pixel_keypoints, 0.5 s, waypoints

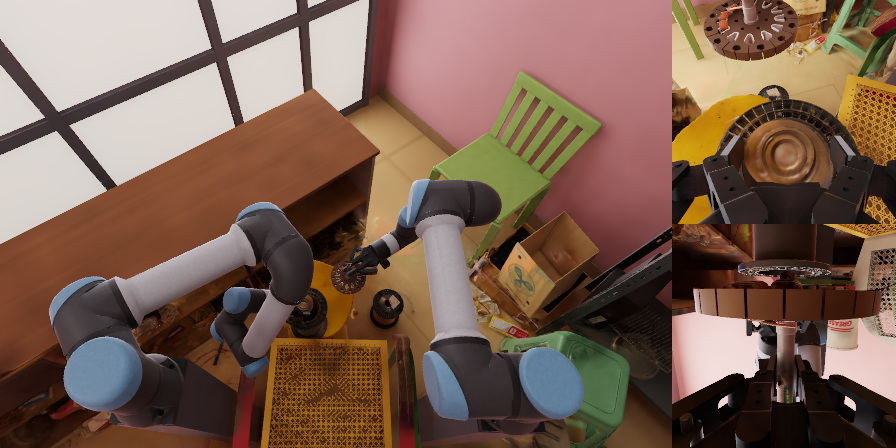R 47 160 1374, -83 48 -29, 56 71 -43, 15. L -114 276 1362, 65 19 74, 32 81 -49, 73. Camera 1588, 0 -51 -86

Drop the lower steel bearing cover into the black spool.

R541542500512564498515571502 L442616500471640498463598502
